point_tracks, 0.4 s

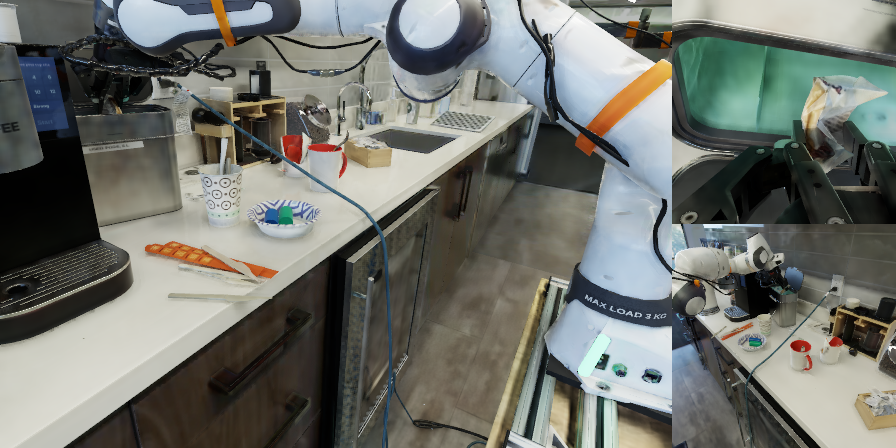R -451 -235 780, -50 59 63, -60 29 -75, 32. Camera 336, 5 -92 -40
0: (117.4, 52.8, 0.704)
1: (121.6, 104.5, 0.799)
2: (94.8, 106.3, 0.761)

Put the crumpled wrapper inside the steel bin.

0: (126.2, 80.0, 0.728)
1: (122.5, 128.0, 0.812)
2: (112.2, 129.1, 0.797)
